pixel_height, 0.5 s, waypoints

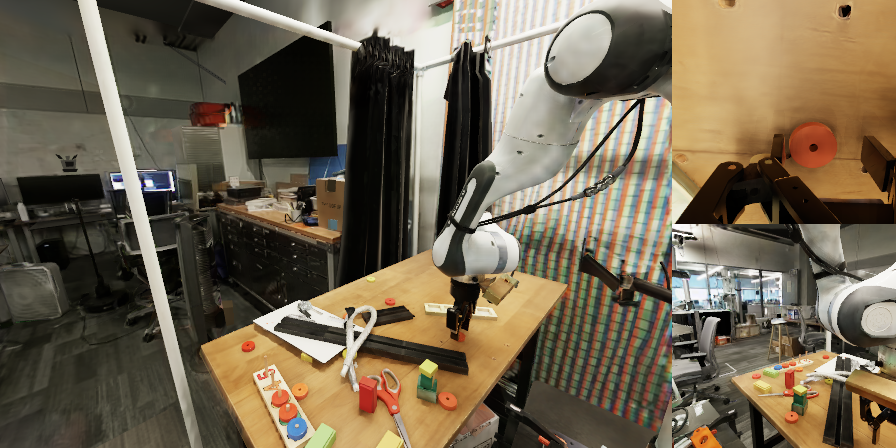R 334 485 667, -1 100 -1, -74 -1 -68, 57. Camera 511, -1 24 97, 100 3 0

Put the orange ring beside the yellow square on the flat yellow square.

R459334015501499499501
